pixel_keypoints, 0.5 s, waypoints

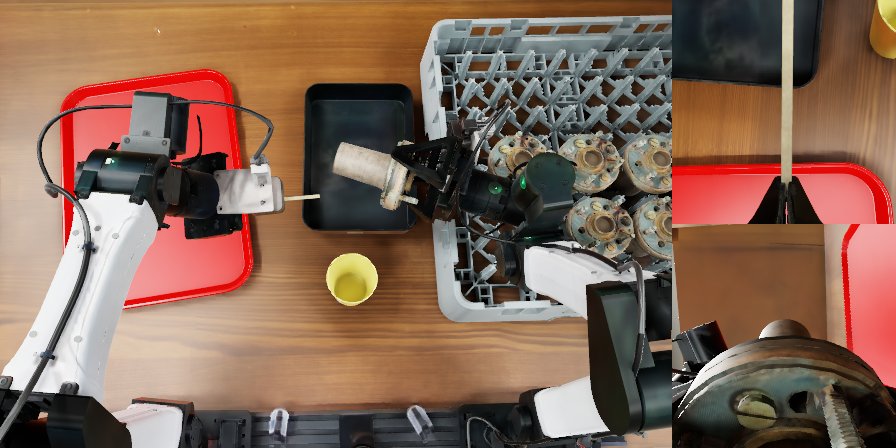R 83 -72 755, -95 -29 10, 0 33 94, 93. L -124 -29 772, 44 6 90, 8 99 -10, 4. Camera 909, 0 -30 -95

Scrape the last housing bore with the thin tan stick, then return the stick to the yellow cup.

R649458500564402527559436476 L383526510437533510432513511
